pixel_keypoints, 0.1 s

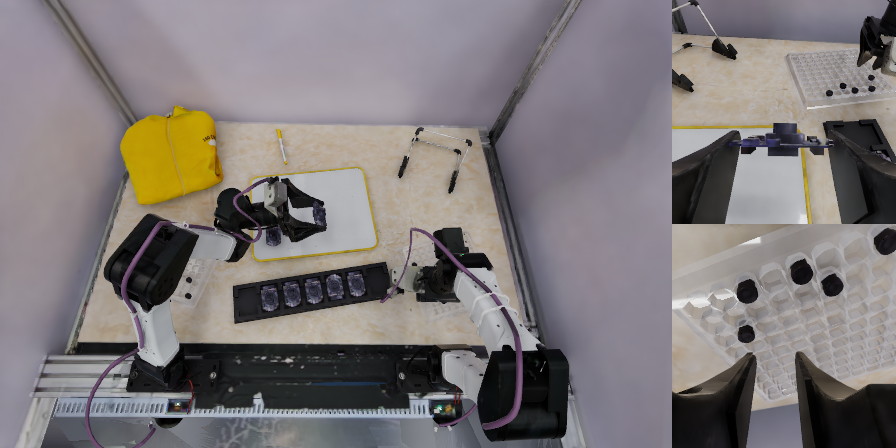R 267 162 912, -3 33 94, 2 -94 33, 30. L -39 -22 875, 99 -13 -2, 10 87 -48, 64. Camera 931, 2 -46 -89

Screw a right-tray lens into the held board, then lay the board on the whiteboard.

R624585501609617498606582502 L434496500484498511483475489
